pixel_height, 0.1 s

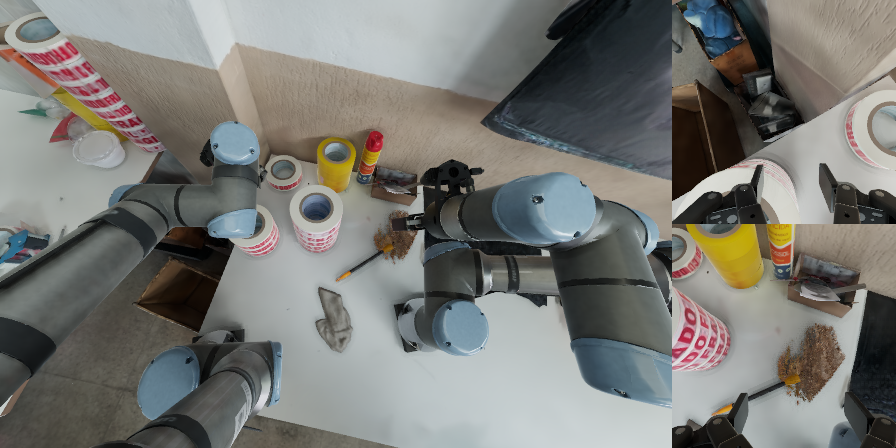R 225 481 208, -5 94 34, 99 0 15, 87. L -231 589 336, -26 94 23, 66 1 75, 55. Camera 751, 6 92 38, 100 -7 0

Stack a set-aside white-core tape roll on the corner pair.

R414222270500500500499 L233224163500500500499
